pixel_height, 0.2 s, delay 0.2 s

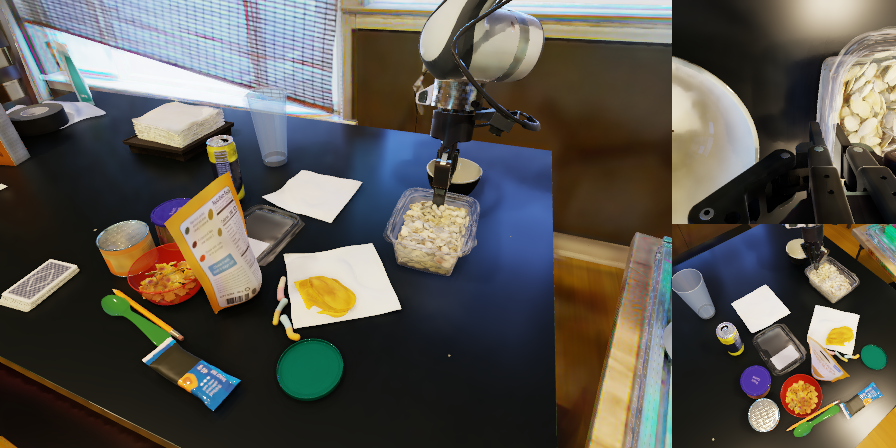R 189 410 633, -11 96 -27, -36 -29 -89, 9. Camera 463, -2 59 81, 100 3 0

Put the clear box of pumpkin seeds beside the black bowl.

R441199053500500500494
